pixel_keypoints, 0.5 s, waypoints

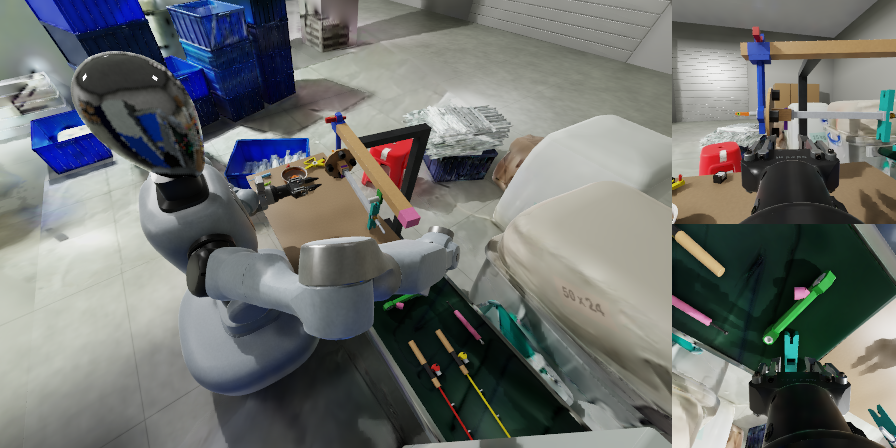R 257 165 882, 11 33 94, -93 -30 21, 43. L -77 -174 1096, 93 -29 22, 37 71 -60, 40. Camera 1304, 0 -65 -76

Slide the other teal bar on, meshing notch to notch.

R580573550584586543563576544 L454449500484446496479430503
